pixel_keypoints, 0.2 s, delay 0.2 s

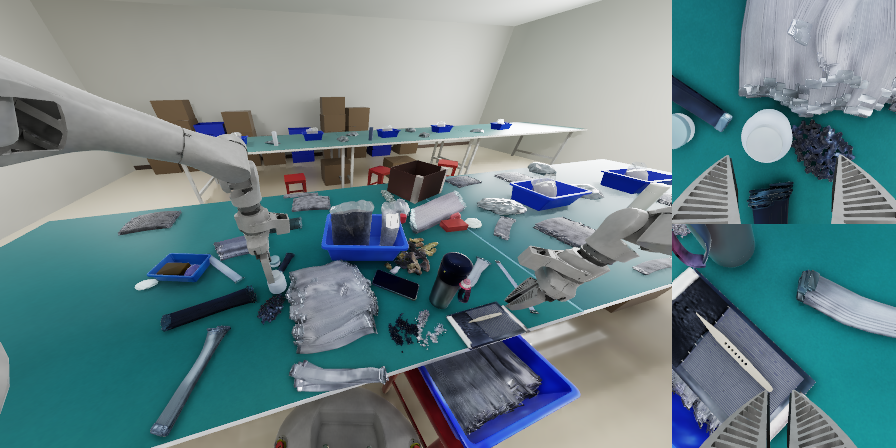R 571 258 612, -21 74 64, 52 -47 71, 17. L -231 158 652, 1 82 57, 37 53 -77, 90. Base. Camera 628, -1 -82 -57

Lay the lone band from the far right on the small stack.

R719579496680610519687600506 L426528500436588493433551506
